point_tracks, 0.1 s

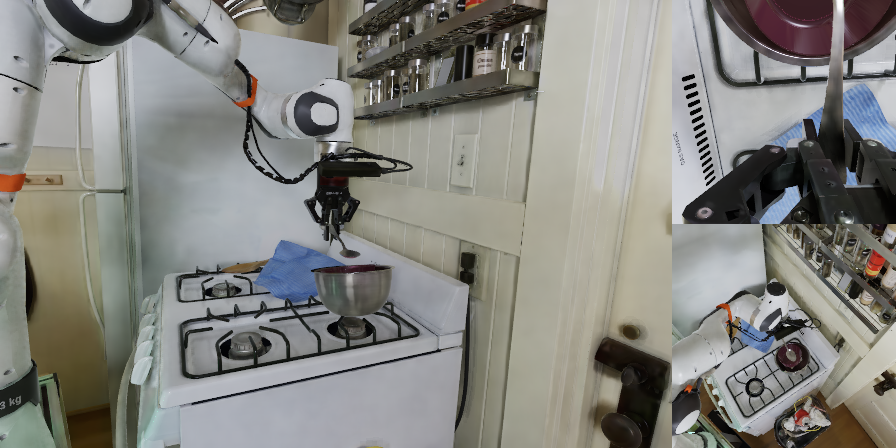R -11 26 893, -3 98 18, -94 4 -34, 21. Camera 340, 4 -99 -16
0: (332.7, 184.7, 0.871)
1: (339.3, 234.5, 0.900)
2: (323.3, 235.3, 0.886)

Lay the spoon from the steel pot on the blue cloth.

0: (334.2, 180.5, 0.871)
1: (336.4, 230.9, 0.894)
2: (328.4, 231.1, 0.887)
